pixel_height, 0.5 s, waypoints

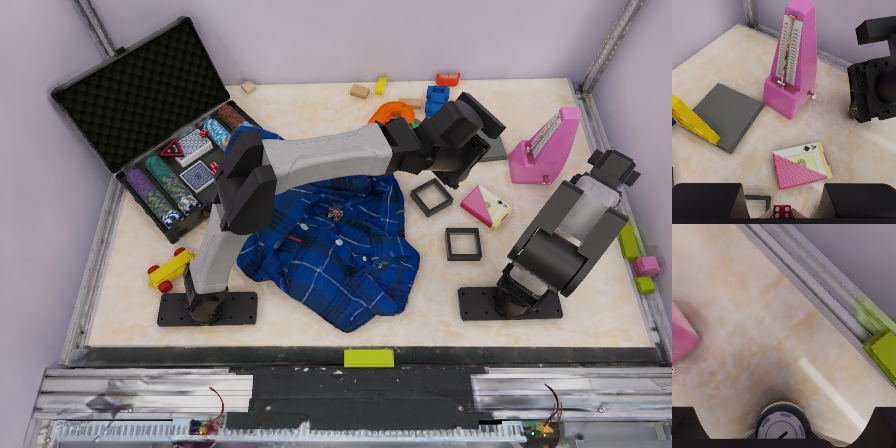R 474 935 501, 35 85 38, 74 0 -67, 44. L 220 785 540, 65 64 42, 55 -1 -84, 12. Camera 950, -3 88 48, 100 3 0

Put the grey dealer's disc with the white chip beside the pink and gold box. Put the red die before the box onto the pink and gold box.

R568225018501500499488 L493186135500524503488
